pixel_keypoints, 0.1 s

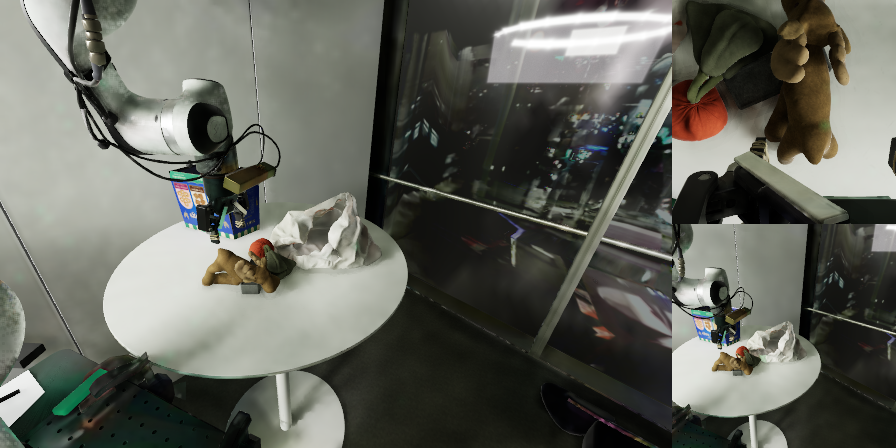R -273 28 694, -4 89 45, -35 40 -84, 83. Camera 500, 4 -90 -44

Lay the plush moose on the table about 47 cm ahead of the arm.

R392483544410531539385559541
